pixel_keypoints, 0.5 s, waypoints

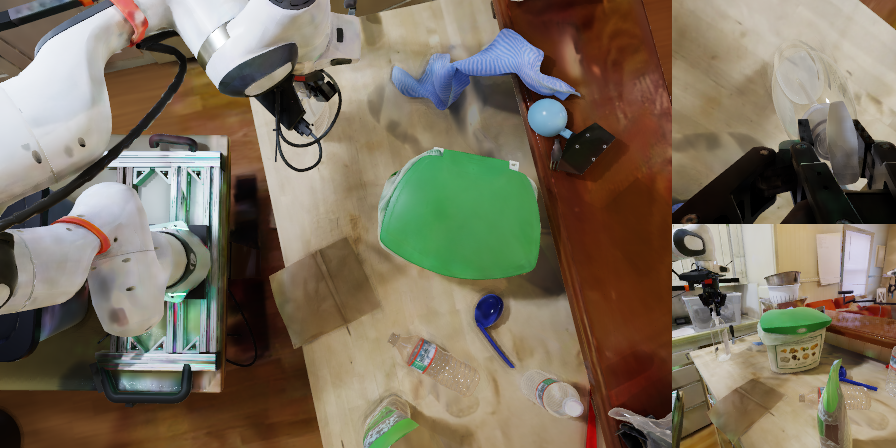R -54 -245 934, 0 8 100, -73 -69 5, 29. Camera 1139, 0 -8 -100

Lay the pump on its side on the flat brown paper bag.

R471261517479295517469303513
